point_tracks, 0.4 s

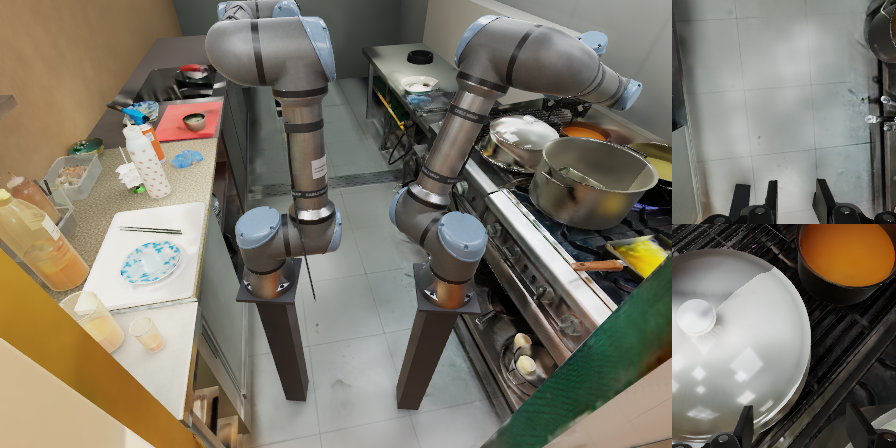R 796 -372 1203, 29 42 86, 82 36 -45, 66. L -120 -463 1208, 13 71 69, 99 -16 -1, 29. Camera 800, -2 -73 -69
0: (570.2, 94.1, 1.100)
1: (546.5, 116.8, 1.223)
2: (573.4, 122.1, 1.184)
10: (295.4, 59.0, 1.125)
11: (309.3, 93.1, 1.208)
12: (295.7, 95.4, 1.208)

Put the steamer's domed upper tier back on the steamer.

0: (539.2, 89.0, 1.197)
1: (520.2, 107.4, 1.323)
2: (544.0, 112.6, 1.287)
10: (295.4, 59.0, 1.125)
11: (309.4, 93.0, 1.208)
12: (295.6, 95.4, 1.208)
